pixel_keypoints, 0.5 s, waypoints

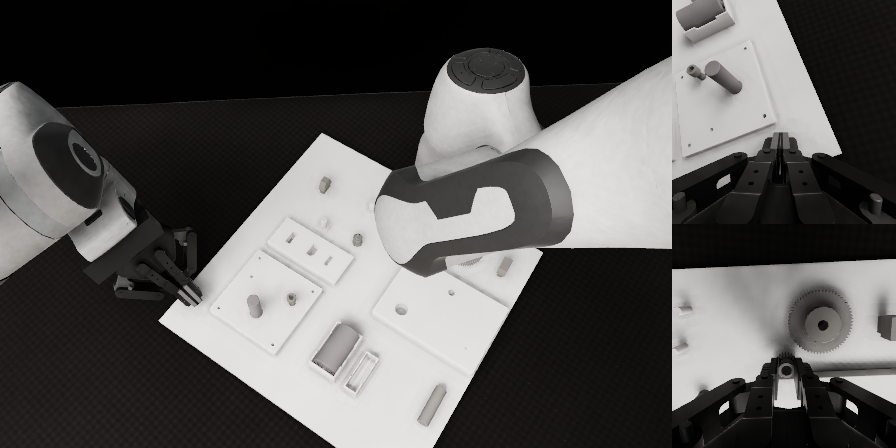R 130 24 824, -1 50 87, 81 52 -29, 14. L -196 91 802, 47 65 59, -77 63 -8, 1. Camera 771, 0 -50 -87

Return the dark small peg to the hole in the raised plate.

R607457512576512514610543507 L296520514350612514361599513
